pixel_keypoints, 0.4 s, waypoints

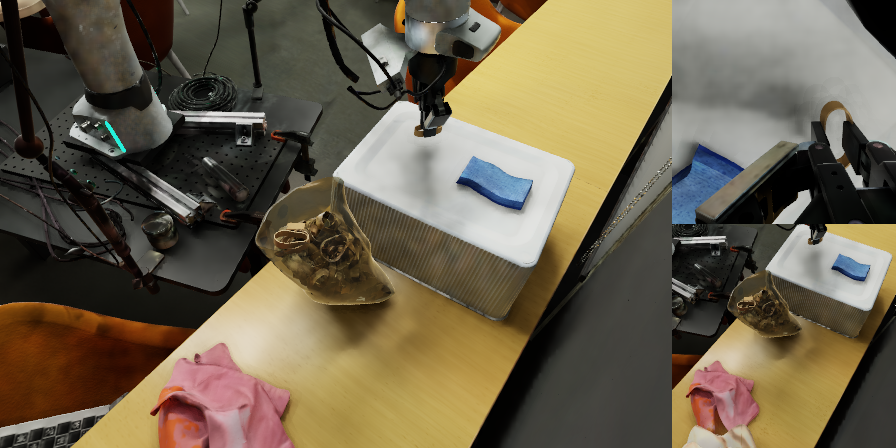R 166 -176 754, 12 58 80, -15 -79 59, 19. Camera 683, 0 -62 -79

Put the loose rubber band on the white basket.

R601284517598374521595363506
